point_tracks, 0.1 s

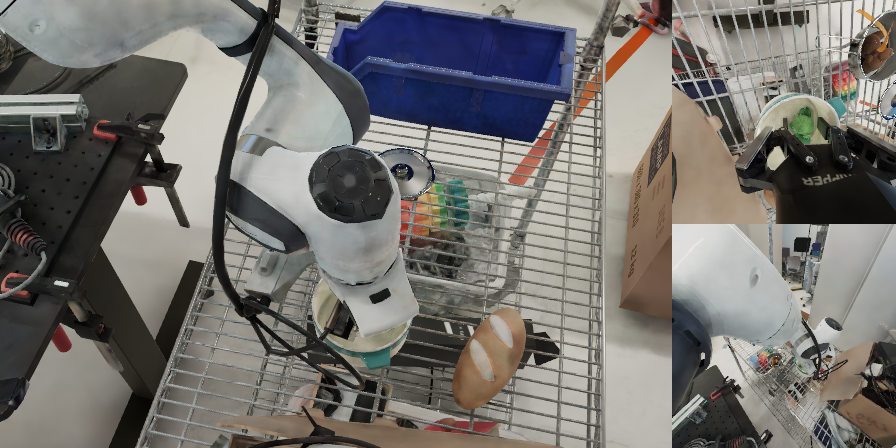R 32 101 892, 6 39 92, 36 -86 35, 53. Camera 823, 0 -56 -83
0: (358.3, 272.3, 0.782)
1: (350.9, 329.2, 0.880)
2: (370.9, 277.7, 0.905)

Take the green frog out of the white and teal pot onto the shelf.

0: (364.4, 275.2, 0.788)
1: (358.0, 331.6, 0.886)
2: (377.4, 280.3, 0.911)
